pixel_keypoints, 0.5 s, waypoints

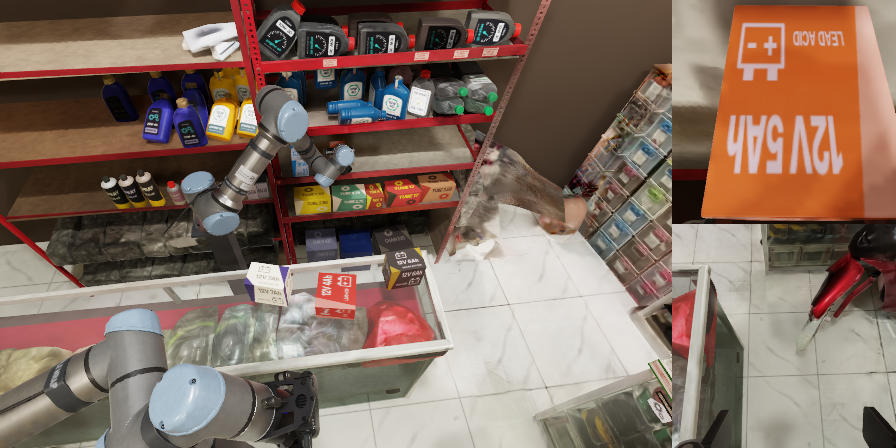R -40 362 642, 46 51 72, 9 78 -62, 88. L 10 -367 1732, -10 -31 95, -99 10 -7, 88. Camera 1141, 0 -61 -79

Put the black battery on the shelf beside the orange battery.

L507416392500407406524413391
